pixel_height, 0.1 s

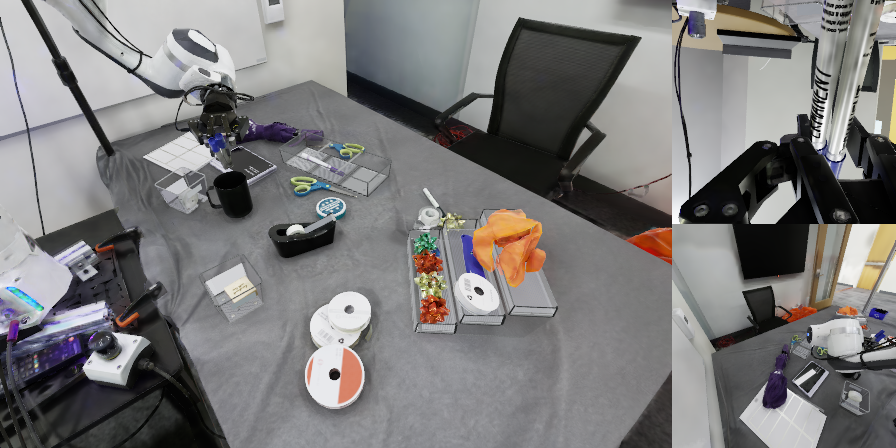R -277 403 691, 18 26 -95, 98 6 20, 31. Camera 632, -4 68 73, 100 6 0

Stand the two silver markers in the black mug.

R212156219495512493470
